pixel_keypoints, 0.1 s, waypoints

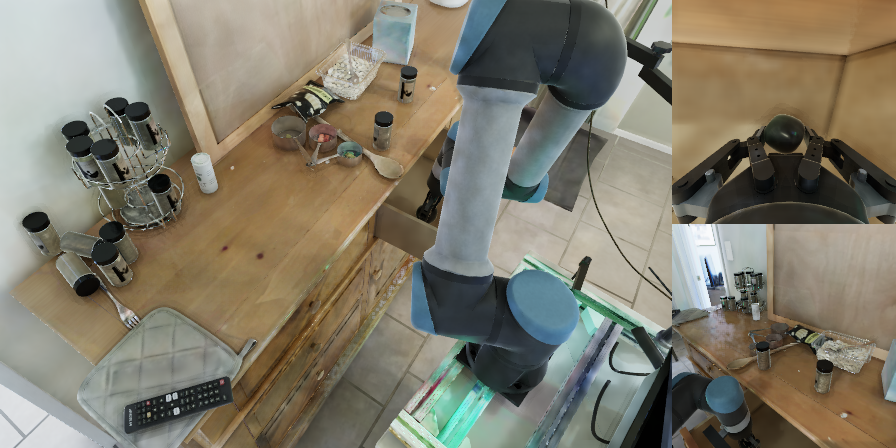R 255 -33 1267, -16 61 77, -51 62 -59, 57. Camera 1054, 0 -62 -78

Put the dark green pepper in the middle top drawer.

R602444513590481503585493522
